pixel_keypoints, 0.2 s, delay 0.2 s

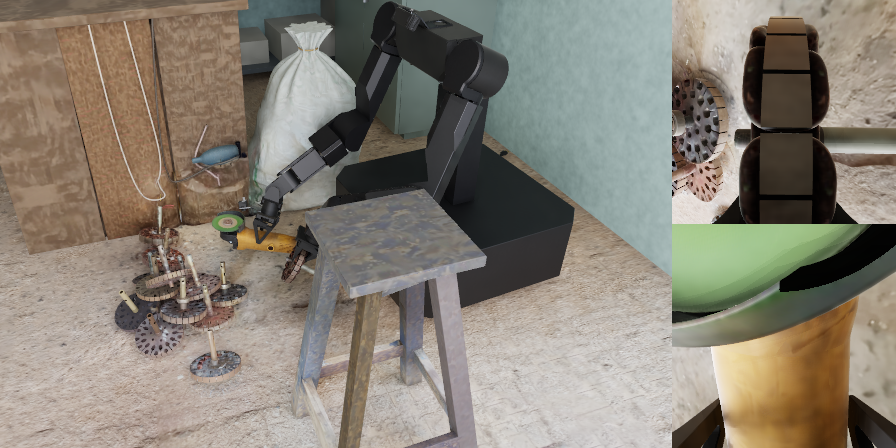R -250 46 2067, -30 92 26, 11 -24 97, 66. L -113 105 1897, -50 70 52, 87 45 23, 29. Base. Camera 1298, 0 -83 -56

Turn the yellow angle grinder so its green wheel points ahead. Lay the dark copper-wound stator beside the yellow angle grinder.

R441472501433526508434521489 L480516517464556516459552520 B500500500
